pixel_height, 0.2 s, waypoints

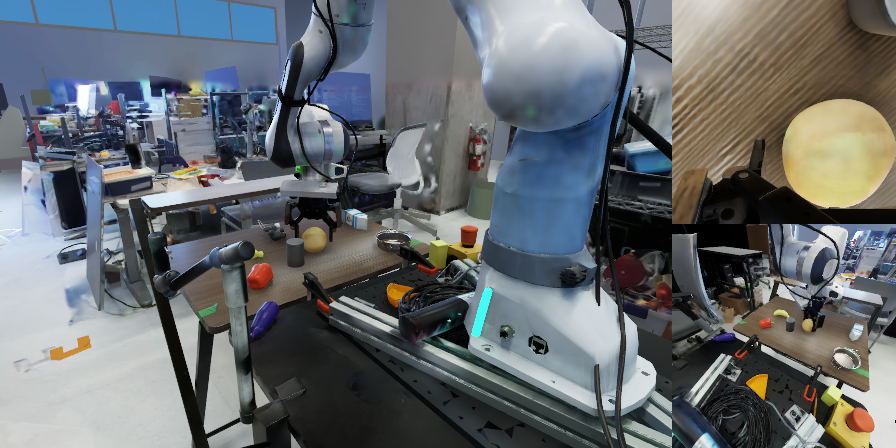R -58 386 946, 0 100 0, -99 0 14, 88. Camera 416, 0 34 94, 100 0 0

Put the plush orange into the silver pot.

R314240032500500500460
